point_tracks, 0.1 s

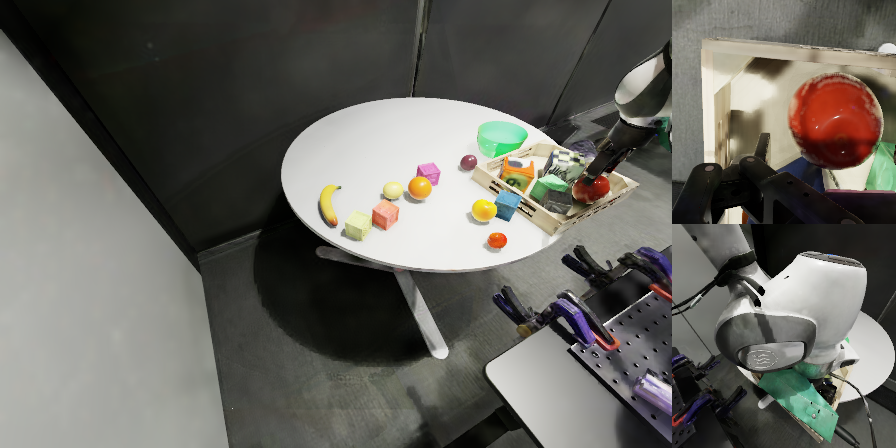R 707 -124 738, 8 67 74, -87 41 -28, 88. Camera 574, -8 -68 -73
0: (627.7, 138.5, 0.650)
1: (607.9, 171.2, 0.753)
2: (583.9, 185.7, 0.723)

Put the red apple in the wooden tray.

0: (650.0, 112.2, 0.598)
1: (625.5, 151.9, 0.701)
2: (600.8, 166.2, 0.669)
